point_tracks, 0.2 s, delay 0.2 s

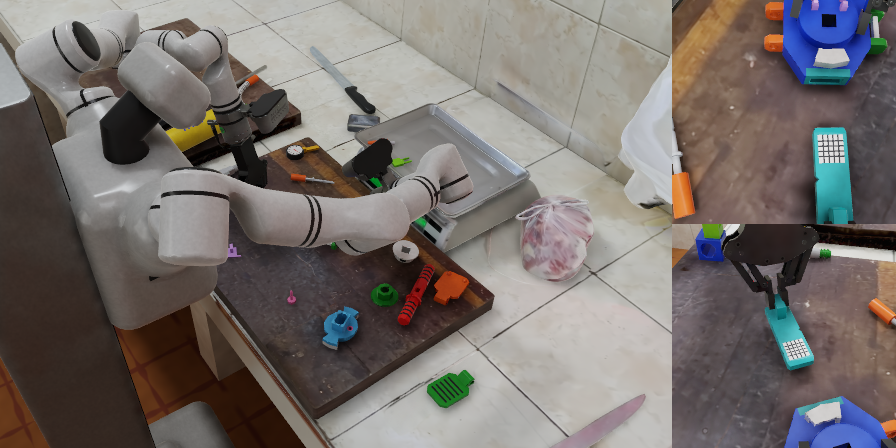R 5 -9 1381, -54 21 81, 64 -53 56, 51. L -155 -57 1435, 23 78 58, -40 62 -67, 9. Camera 1010, 0 -73 -68
0: (374.0, 205.3, 1.283)
1: (326.8, 228.9, 1.361)
2: (349.6, 210.1, 1.401)
10: (242.4, 146.9, 1.365)
11: (257.0, 200.4, 1.425)
12: (263.8, 191.9, 1.445)

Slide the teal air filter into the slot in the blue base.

0: (374.1, 205.9, 1.284)
1: (329.2, 227.4, 1.365)
2: (347.4, 212.5, 1.397)
10: (250.7, 151.0, 1.363)
11: (266.5, 203.1, 1.426)
12: (271.1, 197.3, 1.439)
